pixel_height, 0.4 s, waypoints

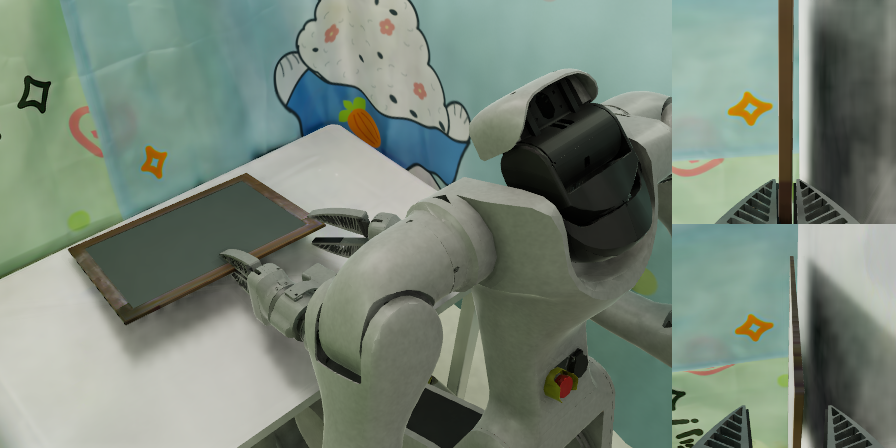R -31 864 940, -90 18 41, 12 98 -16, 49. L -191 880 878, -64 17 75, 10 99 -14, 9. Camera 961, 0 67 74, 100 0 0

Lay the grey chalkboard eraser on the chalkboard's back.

R331231102499500499501 L229262074500500500491
